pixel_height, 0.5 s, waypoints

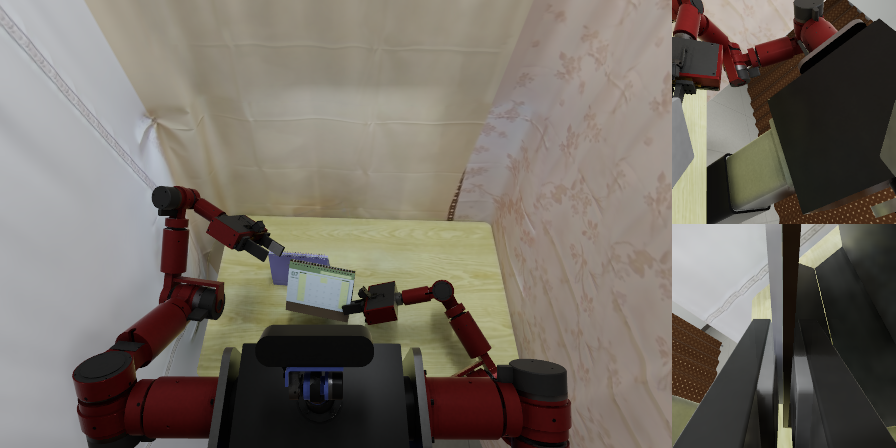R 19 1072 393, -95 32 -6, 16 62 77, 4. L -178 846 460, 83 10 -54, -28 -78 -57, 78. Camera 1229, -1 84 54, 100 1 0

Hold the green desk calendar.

R375289272456496508496 L271252382500500500501
